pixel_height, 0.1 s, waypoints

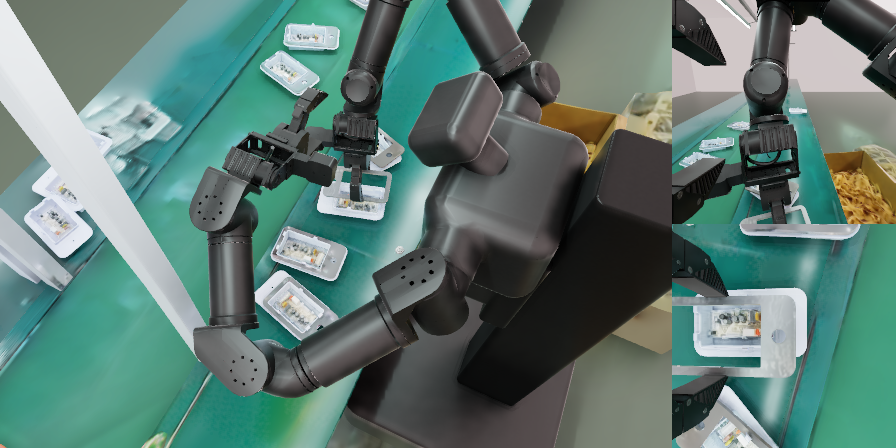R 62 1151 783, 10 100 0, 20 -2 98, 93. L -31 831 744, 42 30 86, -13 95 -27, 108. Camera 1219, 0 86 50, 100 1 0

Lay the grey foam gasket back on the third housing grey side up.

R361191057501499504495 L323114388500501499500
